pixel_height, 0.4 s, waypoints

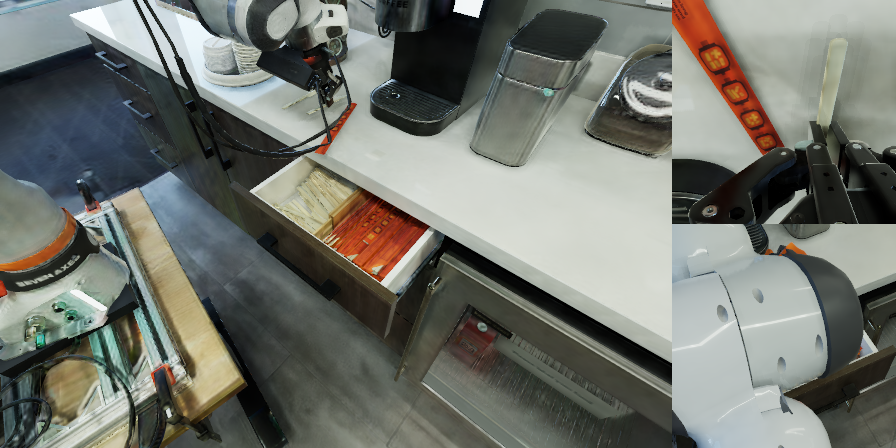R -31 420 758, 21 95 24, -74 -1 68, 9. Camera 451, -2 76 65, 100 2 0

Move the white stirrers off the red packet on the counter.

R331104016502501498492
